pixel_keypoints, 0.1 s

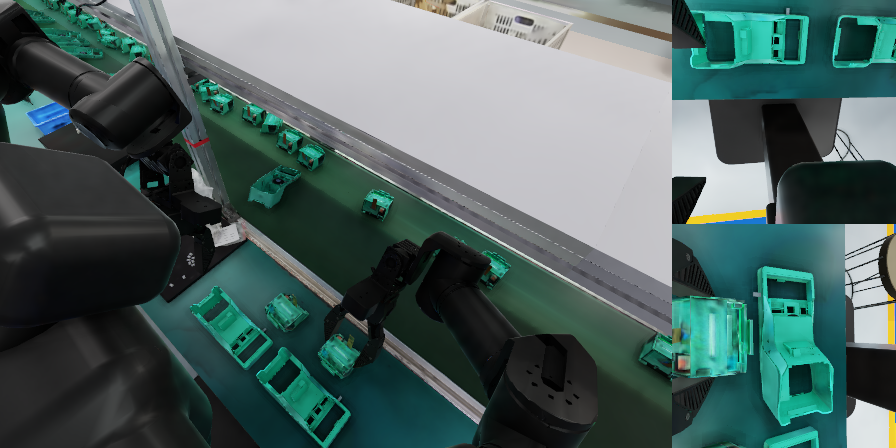R 16 265 716, -37 83 41, -74 -53 41, 70. L -303 124 635, -11 91 39, -60 25 -76, 108. Camera 764, 0 -62 -78

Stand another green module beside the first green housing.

R530627501531722488486659511 L333512500304620504368581497
